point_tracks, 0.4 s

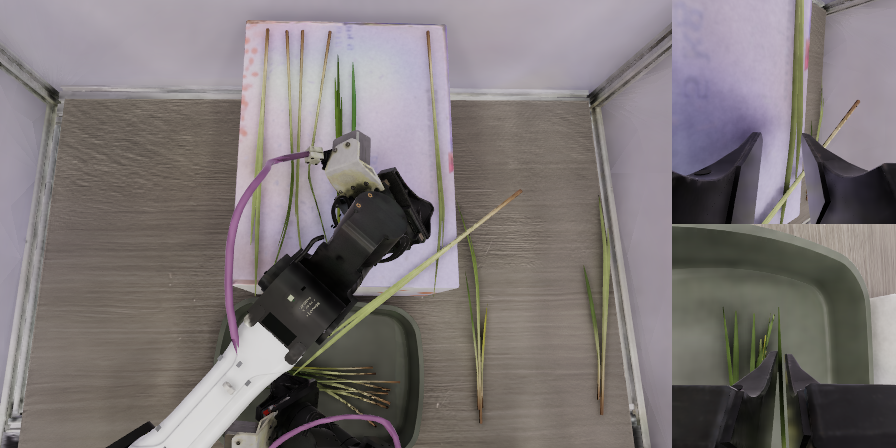R -101 259 725, -74 -26 62, 9 -95 -29, 5. L 107 -22 610, 48 -55 68, 72 -19 -66, 31. Camera 851, 2 -21 -98
0: (327.9, 420.3, 0.651)
1: (274.7, 387.4, 0.729)
2: (275.5, 374.4, 0.721)
10: (376.9, 260.6, 0.528)
11: (428.5, 204.0, 0.593)
12: (397.7, 211.9, 0.627)

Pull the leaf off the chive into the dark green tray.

0: (327.9, 420.3, 0.651)
1: (274.8, 386.3, 0.728)
2: (275.5, 375.5, 0.722)
10: (354.3, 290.5, 0.481)
11: (420.7, 237.8, 0.549)
12: (383.6, 231.1, 0.577)
